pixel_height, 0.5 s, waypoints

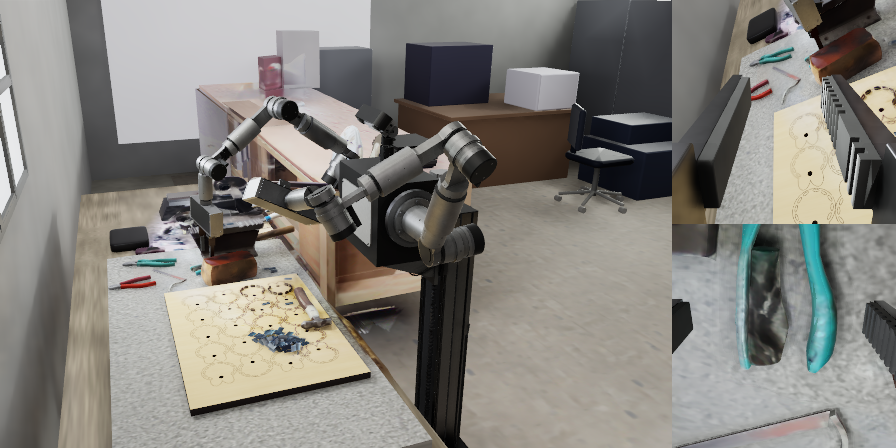R -421 769 1841, -7 99 9, 57 12 -82, 67. L -171 447 1339, -47 35 81, 84 47 28, 27. Base. Head 0 51. Camera 835, 0 34 94, 100 0 0

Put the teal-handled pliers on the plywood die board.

R208265017500499500499 L262207388500500500499 B500500500 E500499
